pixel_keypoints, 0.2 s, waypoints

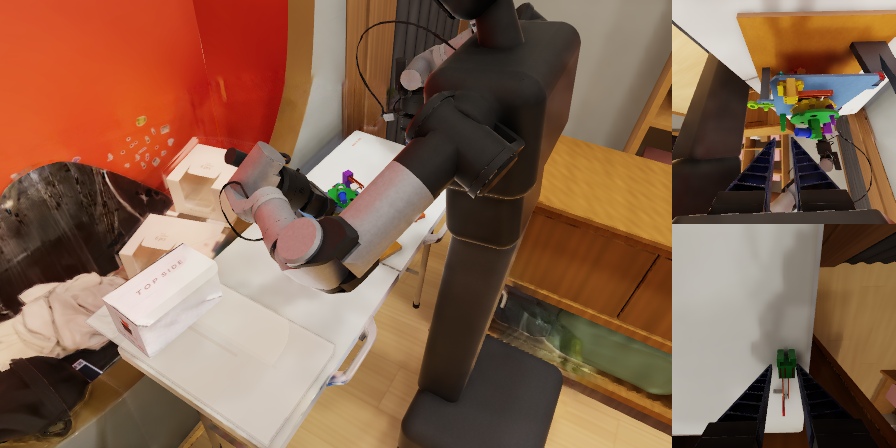R 264 -253 1627, 0 73 68, 52 -58 63, 36. L 3 -40 1132, 55 22 80, -62 -54 57, 24. Camera 942, 0 -73 -68

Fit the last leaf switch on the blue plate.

R580346501574397504579387499 L471455500495467502508483498
